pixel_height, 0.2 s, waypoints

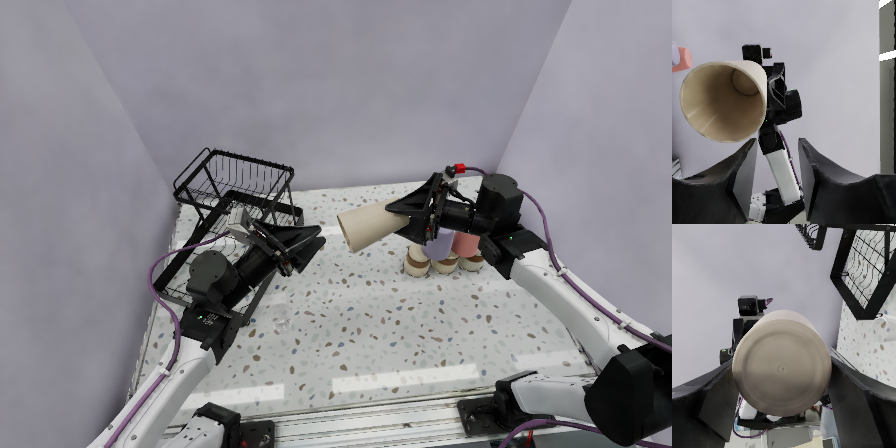R 102 518 438, -90 11 43, 15 99 7, 68. L -54 487 370, 69 -13 71, -11 -99 -7, 34. Camera 873, -2 78 63, 100 3 0

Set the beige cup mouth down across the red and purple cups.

R404213355507510489460 L314229403493501502499
